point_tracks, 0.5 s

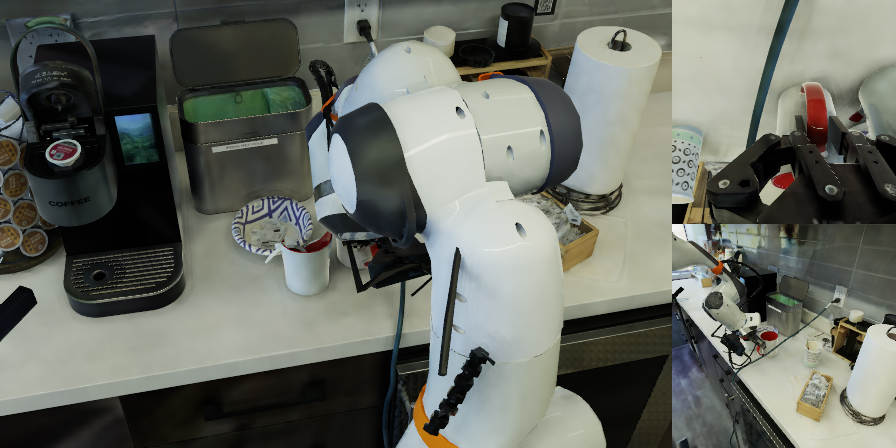R 57 32 1314, -18 27 95, -95 21 -24, 30. Camera 974, 0 -75 -66
0: (386.0, 223.6, 1.201)
1: (383.1, 239.5, 1.320)
2: (355.5, 245.7, 1.308)

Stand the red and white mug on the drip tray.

0: (386.6, 223.5, 1.202)
1: (375.5, 241.2, 1.318)
2: (364.3, 243.7, 1.313)
